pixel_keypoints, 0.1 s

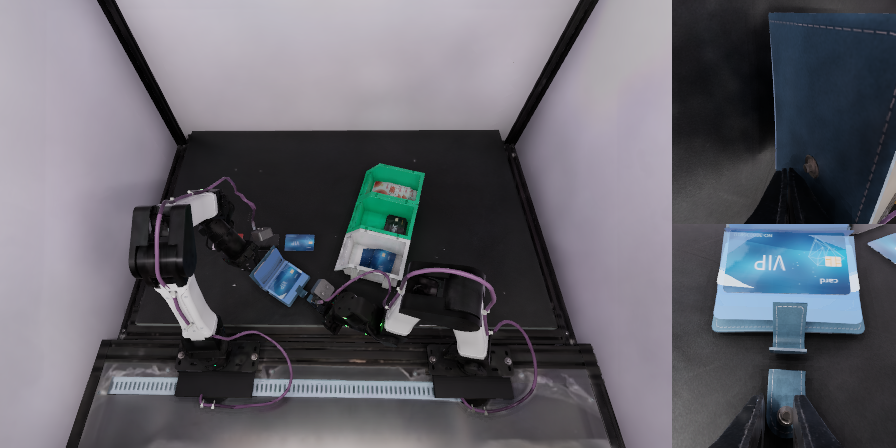R -50 209 981, -72 -11 68, 52 -74 43, 13. L -205 126 985, 55 69 47, 63 2 -77, 0. Camera 965, -2 -51 -86

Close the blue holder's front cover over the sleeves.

R515637501478628501486609504 L400532482434578481430577482
